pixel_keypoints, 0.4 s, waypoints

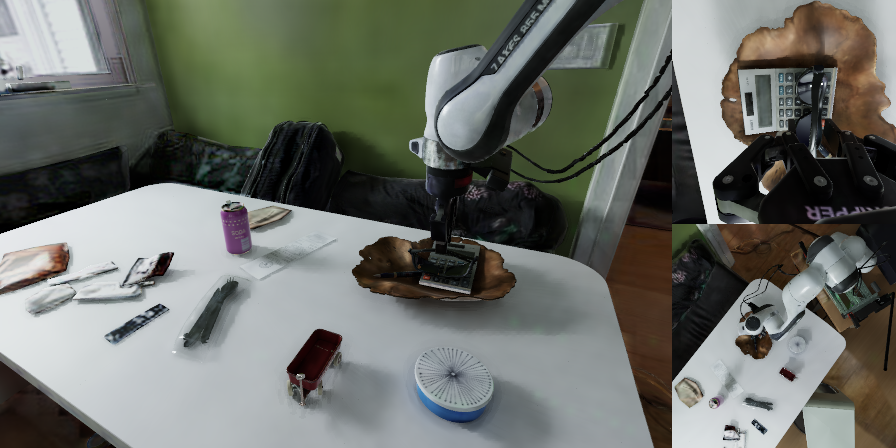R 214 37 685, 10 87 49, -46 48 -75, 38. Camera 431, -3 -90 -43

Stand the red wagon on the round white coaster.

R600418426604500427592520437
